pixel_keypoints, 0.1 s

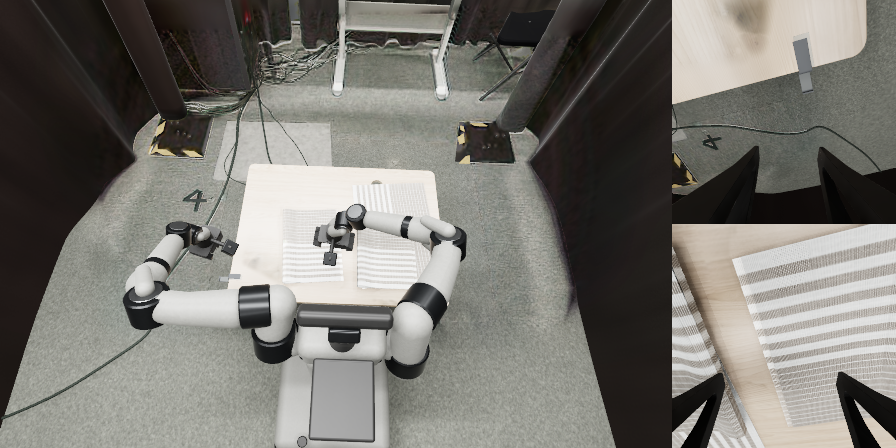R -8 79 1314, -3 47 88, -99 -15 5, 89. L -417 94 1257, -2 48 88, -30 83 -46, 46. Camera 1299, 2 -47 -88

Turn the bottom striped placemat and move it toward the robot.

R494510502510536502477530502 L367518500372556498383527502
